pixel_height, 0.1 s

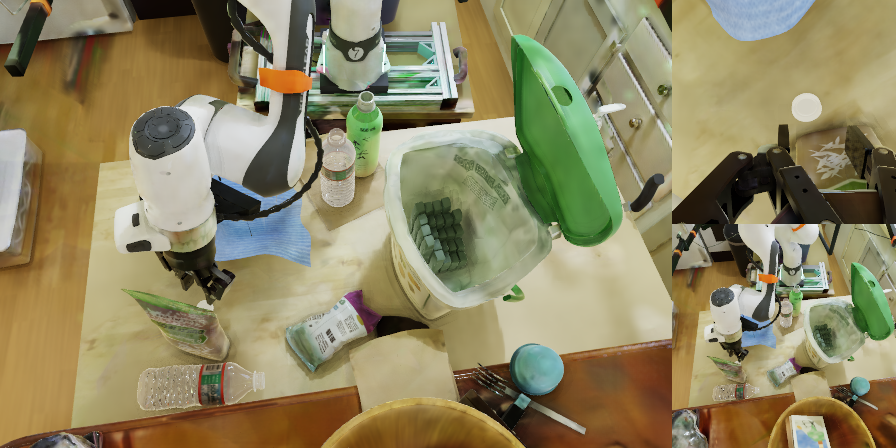R -231 749 257, -12 97 -20, 87 0 -49, 43. Camera 822, -1 89 45, 100 1 0

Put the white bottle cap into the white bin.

R198299060498499501501
